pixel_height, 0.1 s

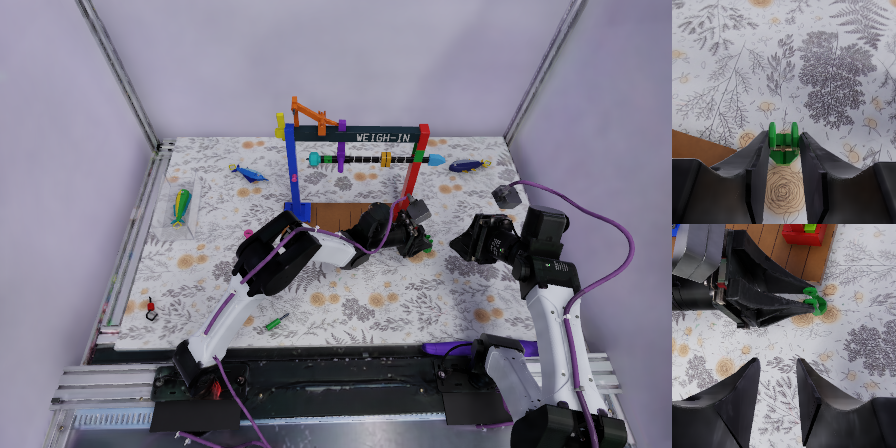R 291 711 449, -42 51 75, 90 34 27, 29. L 254 834 533, 94 20 27, 29 -9 -95, 23. Camera 899, 2 82 57, 100 -2 0

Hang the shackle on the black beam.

R450243174495503518499 L415229110503503487477
